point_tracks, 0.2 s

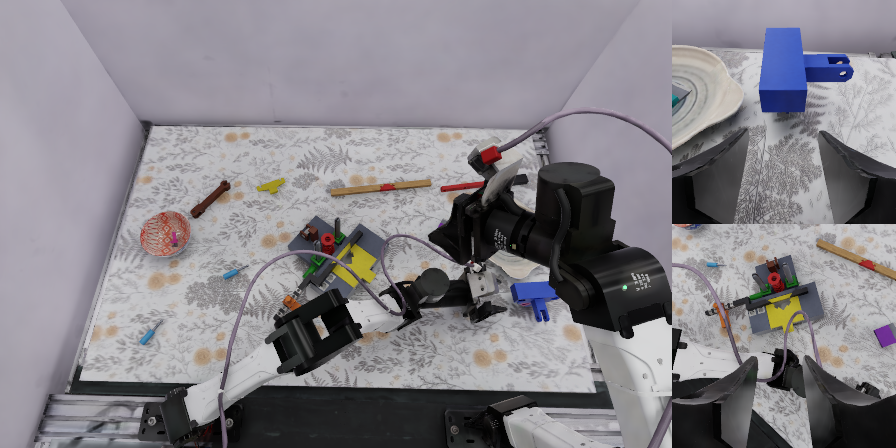R 164 6 607, -60 -29 75, 77 -45 44, 36. L 361 157 882, 100 -6 2, 6 89 -45, 57. Camera 909, 0 -46 -89
0: (518.5, 255.3, 0.517)
1: (432.0, 236.3, 0.594)
2: (456.1, 219.5, 0.619)
10: (445.4, 298.4, 0.880)
11: (503.7, 312.3, 0.865)
12: (495.2, 278.5, 0.900)

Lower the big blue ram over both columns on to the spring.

0: (518.5, 254.6, 0.518)
1: (432.2, 235.4, 0.595)
2: (456.0, 218.7, 0.619)
10: (446.4, 299.5, 0.883)
11: (504.7, 313.4, 0.868)
12: (496.0, 279.3, 0.903)
